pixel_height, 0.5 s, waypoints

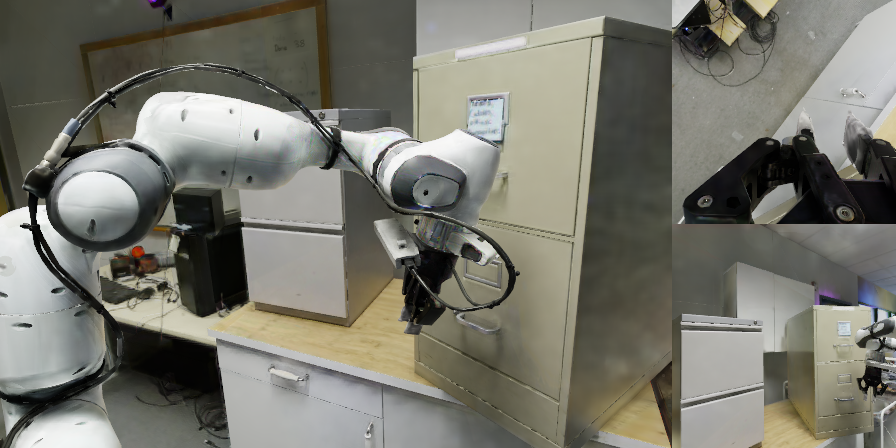R 117 356 678, -27 95 16, -14 -20 97, 24. Camera 642, -1 24 97, 100 5 0

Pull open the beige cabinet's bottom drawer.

R460320284554557514501
